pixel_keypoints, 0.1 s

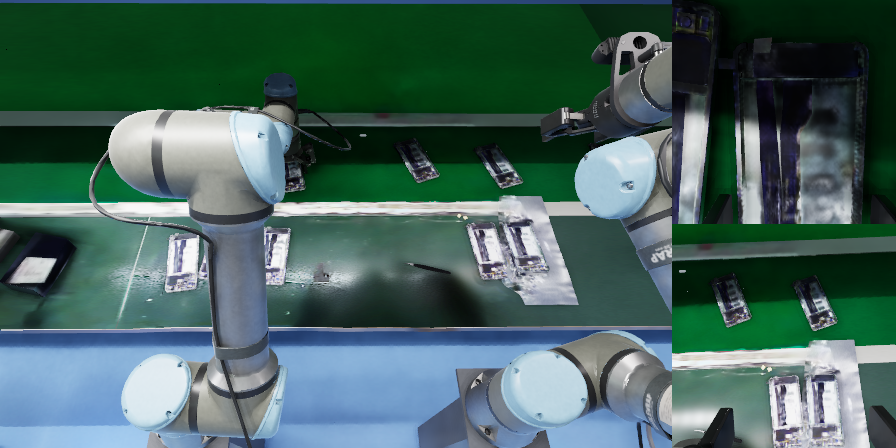R 409 -152 716, 0 8 100, 100 2 0, 87. L -134 -147 1197, -1 54 84, 98 -15 11, 88. Camera 928, 1 -54 -84

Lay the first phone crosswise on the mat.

R778334500701370500763371500 L451382500466422498443428502
